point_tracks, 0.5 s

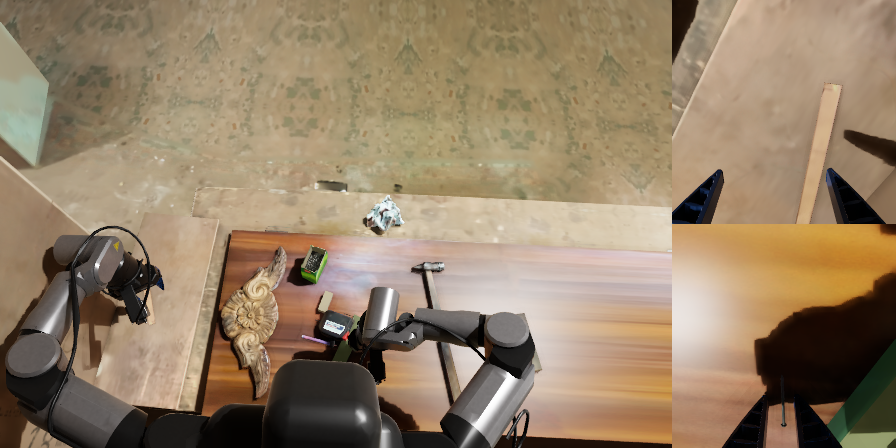R 89 325 1254, -2 45 89, -100 7 -5, 16. L -491 180 1220, 11 47 88, -89 43 -12, 63. Camera 1326, 2 -41 -91
0: (372.8, 333.8, 1.147)
1: (375.4, 343.8, 1.255)
2: (362.2, 344.9, 1.253)
10: (126.2, 275.4, 1.115)
11: (134.4, 299.4, 1.215)
12: (164.1, 285.3, 1.225)

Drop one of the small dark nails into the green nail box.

0: (372.3, 334.3, 1.149)
1: (371.9, 344.5, 1.257)
2: (364.6, 345.0, 1.256)
10: (160.0, 271.3, 1.079)
11: (183.5, 309.6, 1.154)
12: (209.0, 274.7, 1.175)
